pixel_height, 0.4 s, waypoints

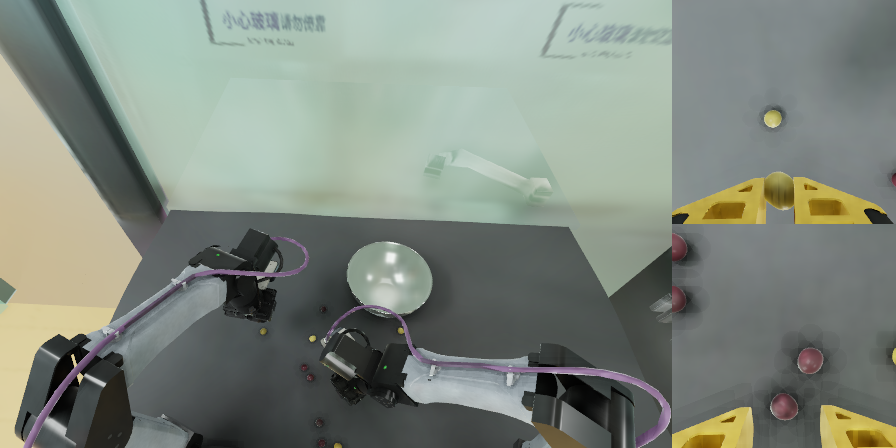R 38 783 245, -25 92 31, 79 0 62, 24. L -157 708 356, 5 98 21, 98 -1 -20, 8. Camera 826, 1 76 65, 100 -2 0

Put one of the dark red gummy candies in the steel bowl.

R348382017500500501499 L314286143512523495496
